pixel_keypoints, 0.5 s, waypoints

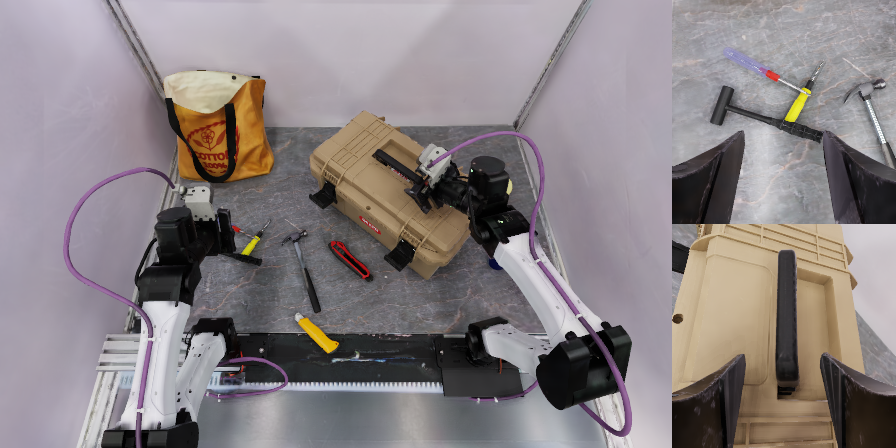R 184 -102 841, -64 -47 61, 61 -79 3, 62. L -274 15 850, 2 -47 88, 100 -1 -3, 61. Camera 954, -3 -49 -87

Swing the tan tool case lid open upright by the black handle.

R624469506571452509591414505 L364553499397510500366510499
